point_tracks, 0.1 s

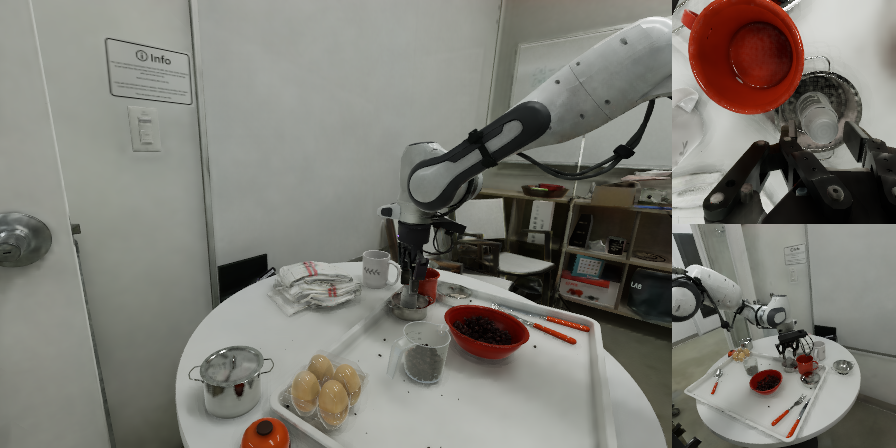R 182 152 812, -2 97 25, 17 25 -95, 47. Camera 424, 3 -97 -24
0: (413.0, 238.9, 0.782)
1: (404.0, 279.5, 0.844)
2: (414.4, 290.9, 0.780)

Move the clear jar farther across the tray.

0: (417.1, 228.9, 0.750)
1: (408.8, 272.4, 0.807)
2: (416.8, 282.1, 0.754)
